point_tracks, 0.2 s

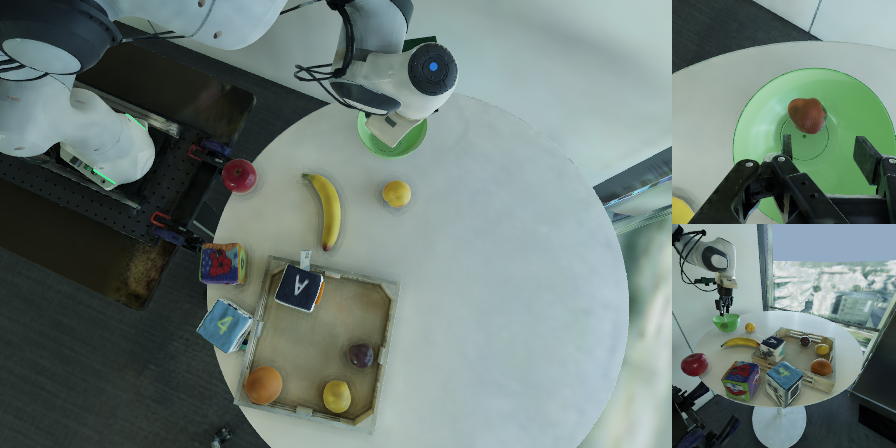R 123 -227 935, -2 -6 100, 100 -9 1, 56. Camera 977, 0 -21 -98
0: (404.2, 104.3, 0.815)
1: (376.5, 117.6, 0.935)
2: (412.4, 114.4, 0.936)

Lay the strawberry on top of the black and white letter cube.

0: (402.5, 105.9, 0.827)
1: (375.2, 118.7, 0.946)
2: (410.3, 115.8, 0.948)
